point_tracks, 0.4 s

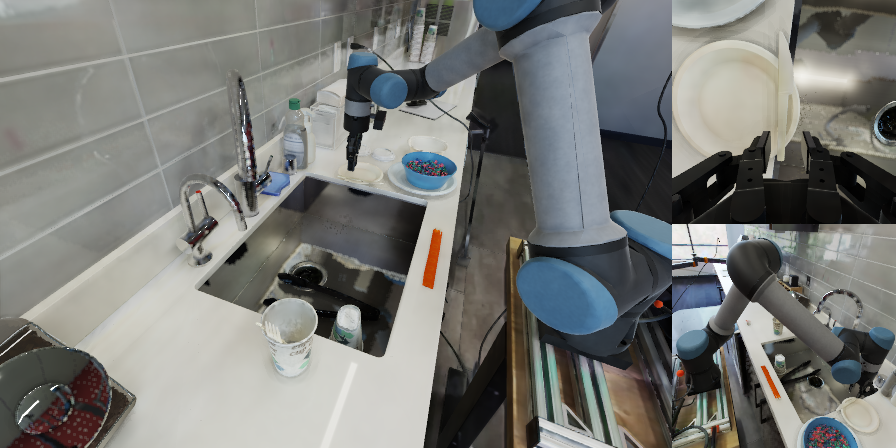R 51 -190 1007, -6 79 60, -23 58 -78, 29. Camera 532, 5 -79 -61
0: (356.4, 124.7, 0.935)
1: (354.0, 159.3, 1.026)
2: (351.0, 166.1, 0.988)

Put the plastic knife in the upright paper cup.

0: (356.0, 126.8, 0.943)
1: (354.1, 161.0, 1.034)
2: (351.0, 167.8, 0.996)
